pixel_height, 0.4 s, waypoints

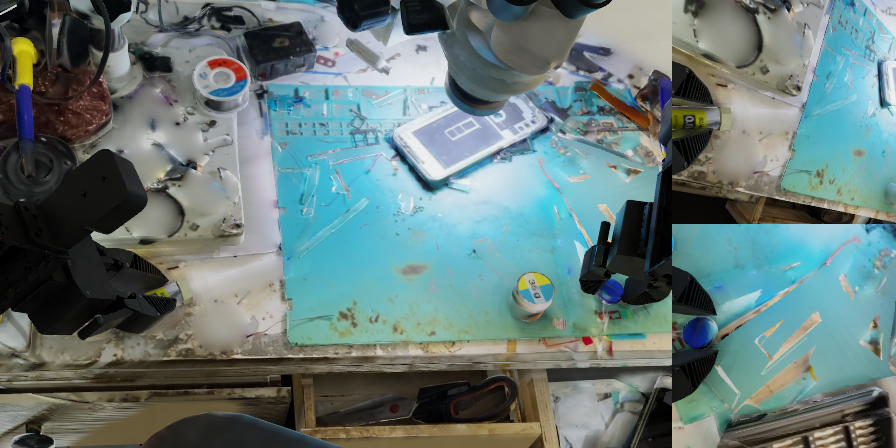R 393 853 491, 4 98 20, 97 1 -22, 29. L -49 851 445, 59 75 29, 44 1 -90, 19. Camera 872, 12 84 53, 99 -14 0

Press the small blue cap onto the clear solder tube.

R617284029499500499471 L156294029499500500481
